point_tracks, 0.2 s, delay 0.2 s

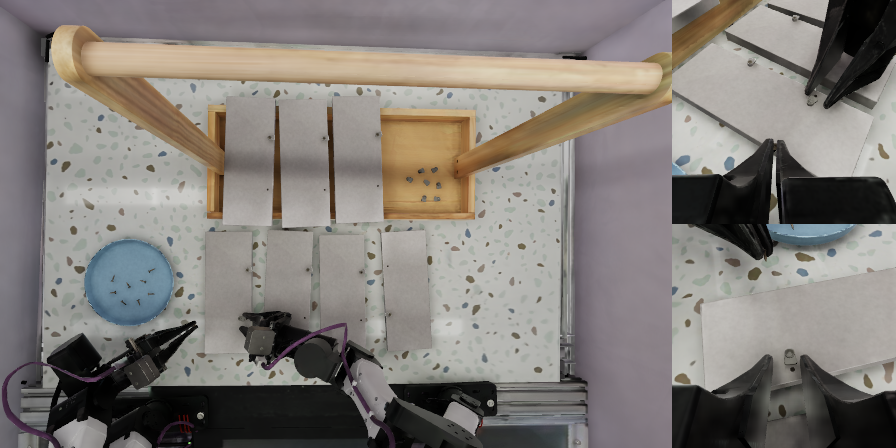R -183 201 855, -96 -22 19, 23 -97 2, 22. L -284 202 816, 82 -52 23, 53 85 1, 4. Camera 900, 5 -1 -100
0: (301.3, 339.0, 0.832)
1: (243.4, 333.1, 0.855)
2: (248.2, 312.9, 0.856)
10: (132.2, 364.9, 0.788)
11: (193.3, 333.3, 0.816)
12: (186.6, 322.6, 0.816)

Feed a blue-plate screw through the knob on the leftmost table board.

0: (300.8, 339.6, 0.825)
1: (243.6, 329.0, 0.848)
2: (246.4, 317.4, 0.849)
10: (132.1, 364.9, 0.788)
11: (192.7, 332.3, 0.816)
12: (187.2, 323.6, 0.816)
